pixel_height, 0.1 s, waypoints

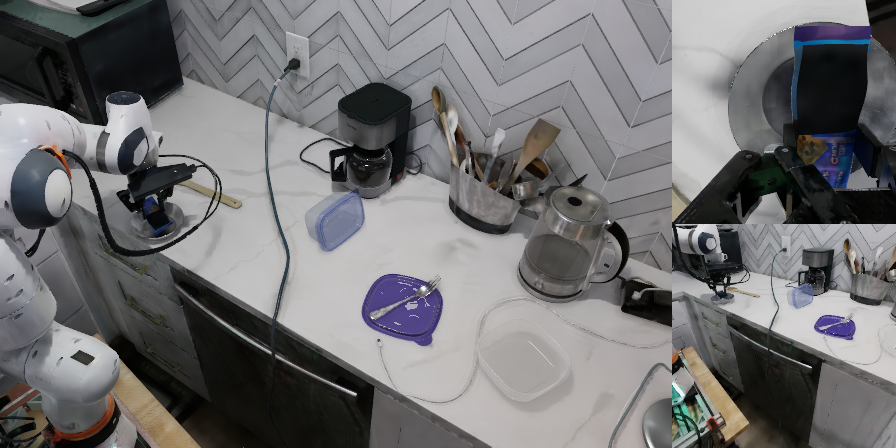R -463 1002 1056, -6 100 4, -80 -3 -60, 42. Camera 1055, 0 70 71, 100 0 0

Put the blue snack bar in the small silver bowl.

R155215042504500498501
